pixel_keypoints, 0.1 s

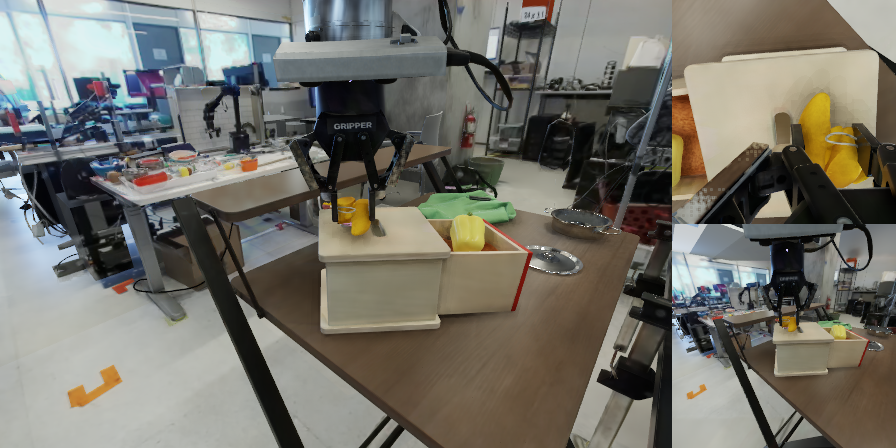R 21 -16 402, 5 93 37, -100 3 5, 41. Camera 283, -3 -92 -39

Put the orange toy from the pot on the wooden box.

R508338494519491501503491497
